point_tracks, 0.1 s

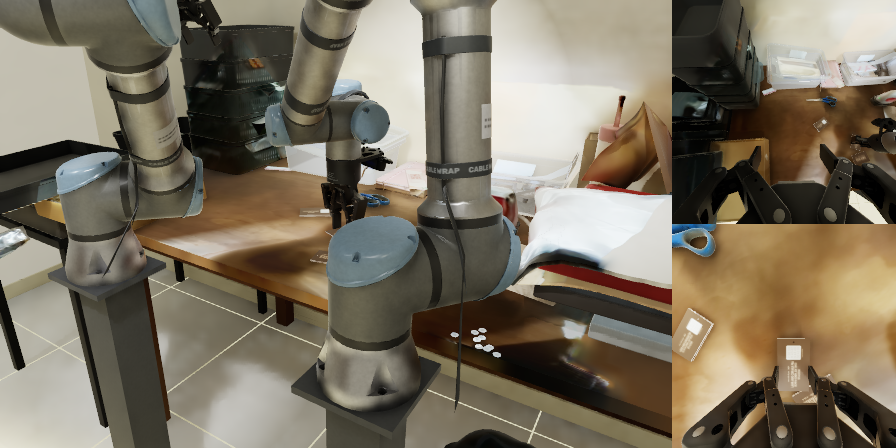R 18 10 1186, 1 92 40, 58 32 -74, 48. L -307 -422 1229, 27 66 70, 83 22 -52, 88. Camera 520, 0 -92 -40
0: (343.7, 177.7, 1.138)
1: (334.9, 223.4, 1.212)
2: (353.0, 233.3, 1.161)
10: (180.3, -5.8, 1.144)
11: (221.1, 44.7, 1.201)
12: (189.1, 42.8, 1.257)

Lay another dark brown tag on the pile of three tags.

0: (338.4, 173.7, 1.157)
1: (332.0, 219.7, 1.228)
2: (345.5, 228.1, 1.182)
